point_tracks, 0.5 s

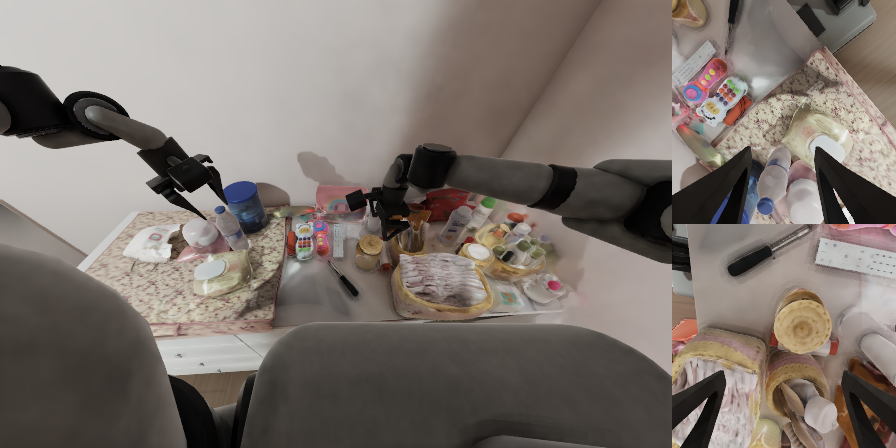R 123 3 541, -10 71 70, -18 -70 69, 89. L -255 -34 407, 29 70 65, -61 66 -44, 47. Base. Camera 604, 1 -70 -72
0: (394.4, 188.9, 0.457)
1: (388.1, 240.3, 0.503)
2: (374.8, 212.1, 0.578)
10: (162.7, 153.0, 0.329)
11: (197.7, 217.9, 0.392)
12: (226.5, 197.7, 0.422)
base: (0.000, 0.000, 0.000)

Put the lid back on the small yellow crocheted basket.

0: (394.8, 188.3, 0.457)
1: (388.5, 239.9, 0.503)
2: (375.2, 211.5, 0.578)
10: (162.6, 153.0, 0.329)
11: (197.4, 218.0, 0.392)
12: (226.7, 197.5, 0.422)
